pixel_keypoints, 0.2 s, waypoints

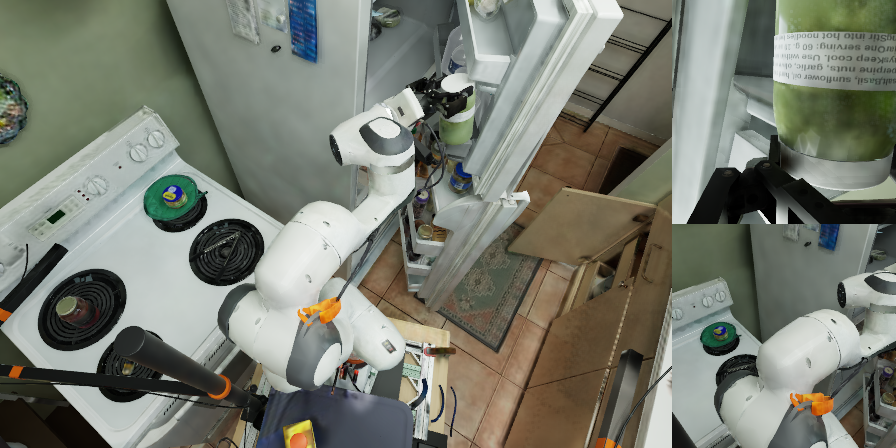R 283 -322 838, 83 -49 26, -53 -58 62, 74. Camera 1138, 0 -51 -86

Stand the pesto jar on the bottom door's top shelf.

R582323504630298520613286491
